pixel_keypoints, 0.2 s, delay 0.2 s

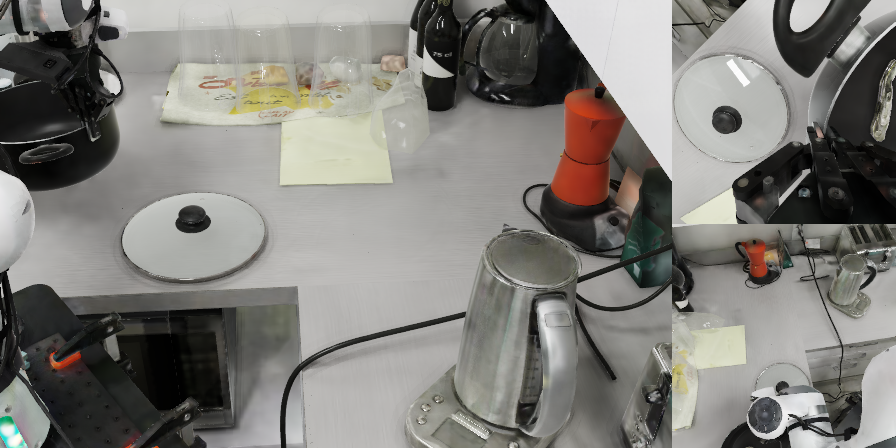R -397 -150 1415, 2 81 59, -83 -31 46, 4. Camera 911, 0 -80 -60

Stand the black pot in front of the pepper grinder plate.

R241301533258399533250394531
